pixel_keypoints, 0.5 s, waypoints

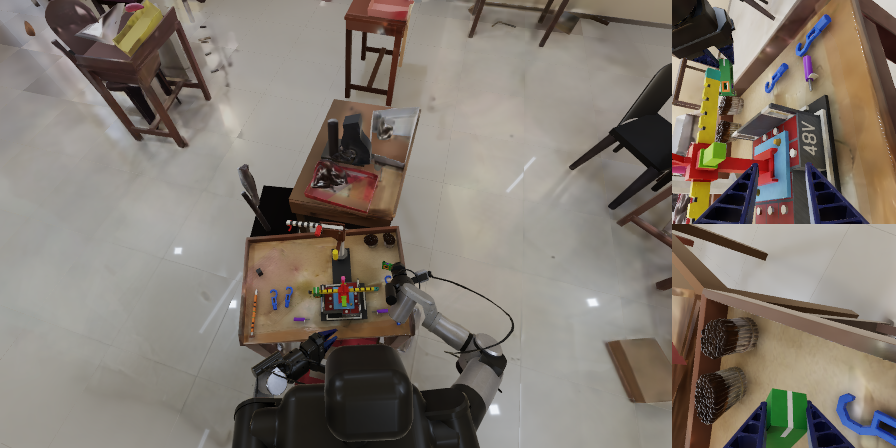R 258 189 1306, 17 -27 95, 27 94 22, 25. L -2 405 1151, 75 -30 59, 1 90 44, 32. Camera 1338, -2 -50 -87

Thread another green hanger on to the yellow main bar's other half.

R562600485561572484564577480 L473711509503690491497670497
